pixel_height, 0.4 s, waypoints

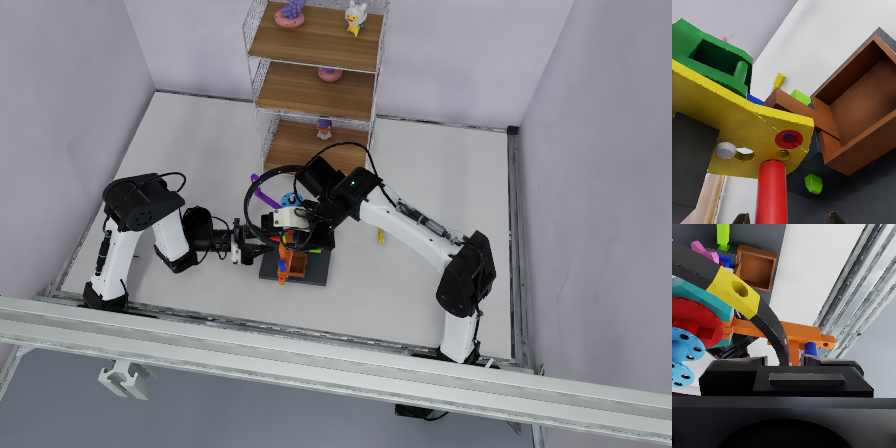R -72 970 571, -51 86 0, 10 5 -99, 30. L -157 1144 677, 98 16 8, -9 81 -57, 34. Camera 1202, 1 84 54, 100 -1 0

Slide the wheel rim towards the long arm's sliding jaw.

R298244229500500501501 L272239064499499499501
